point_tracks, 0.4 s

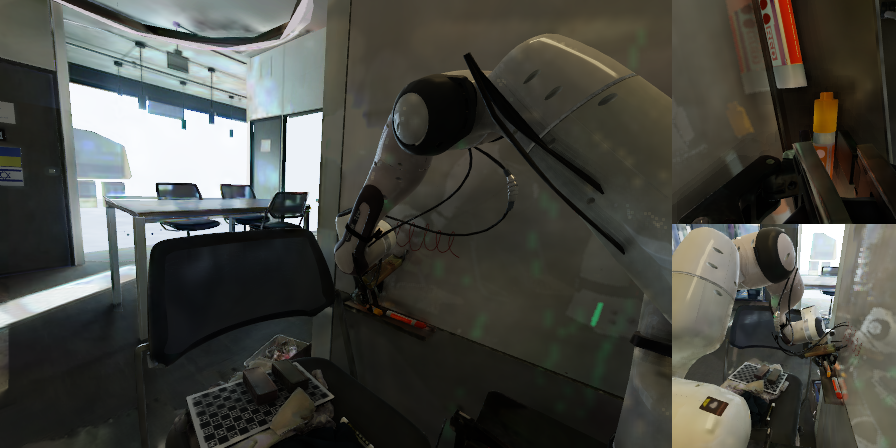R 121 272 893, 26 90 36, -75 42 -51, 25. Camera 535, 6 -99 -16
0: (364.6, 276.1, 0.850)
1: (377.2, 302.2, 0.904)
2: (368.0, 310.0, 0.881)

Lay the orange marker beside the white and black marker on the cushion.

0: (364.5, 276.8, 0.853)
1: (376.5, 302.5, 0.909)
2: (367.3, 310.3, 0.887)
